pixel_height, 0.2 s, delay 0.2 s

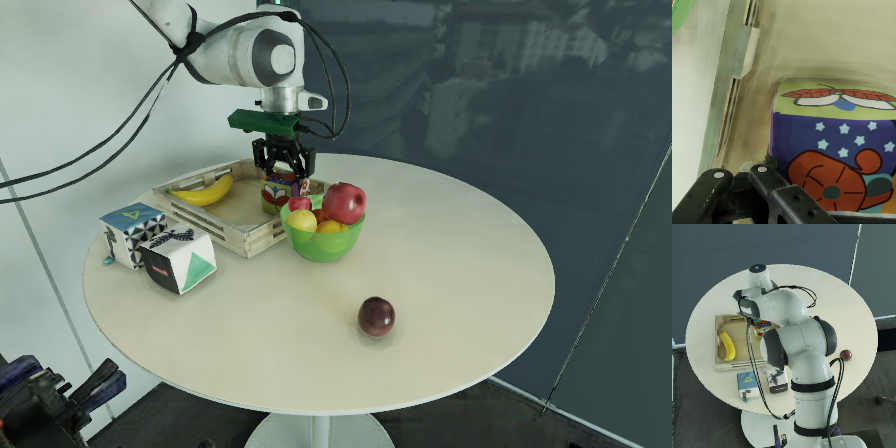R -103 328 750, 0 100 0, -92 0 40, 71. Camera 387, 2 49 87, 100 -3 0

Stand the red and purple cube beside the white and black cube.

R282164117499501501460
